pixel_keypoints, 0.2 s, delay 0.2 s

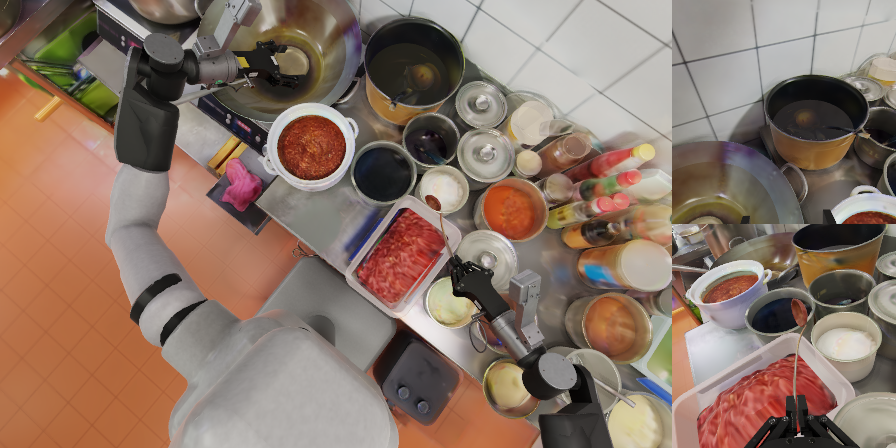R 248 77 764, -44 -70 56, 90 -33 29, 2. L -97 -336 770, 72 -30 63, 48 87 -13, 70. Camera 1187, 0 -16 -99

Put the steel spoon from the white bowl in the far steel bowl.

R715686459671610486677605478
